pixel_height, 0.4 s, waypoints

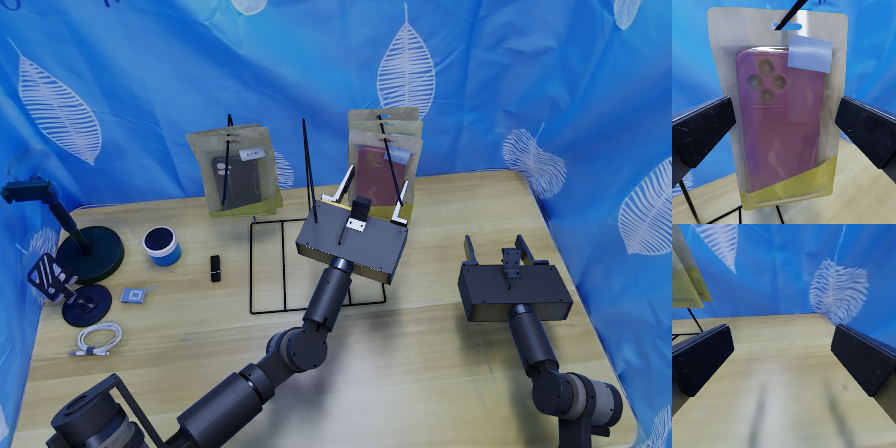R 284 762 502, -2 26 97, 100 0 2, 85. L 68 651 552, 37 -13 92, 93 0 -37, 86. Camera 867, 0 81 58, 100 0 0

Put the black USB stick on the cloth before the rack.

R494245104500500501501 L375188215499499500500
